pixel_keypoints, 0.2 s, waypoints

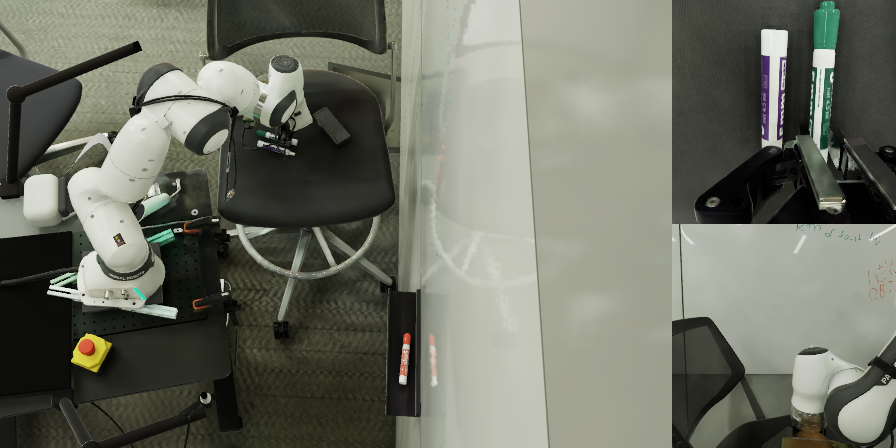R -133 -240 2343, -2 47 88, 28 -85 45, 17. Camera 1982, 0 -44 -90

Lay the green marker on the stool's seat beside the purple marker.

R458333502458373504460364500
